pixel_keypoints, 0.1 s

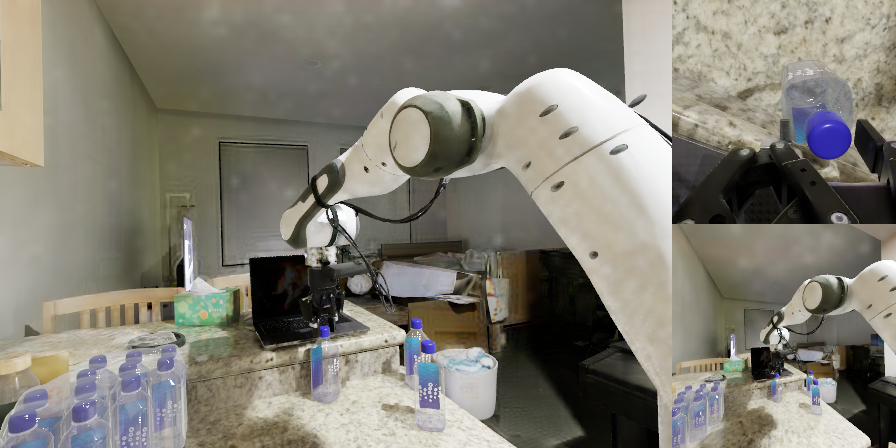R -29 274 843, 4 100 -2, -70 2 -71, 51. Camera 439, -3 -100 1

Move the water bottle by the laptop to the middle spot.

R487590496492658480485662514
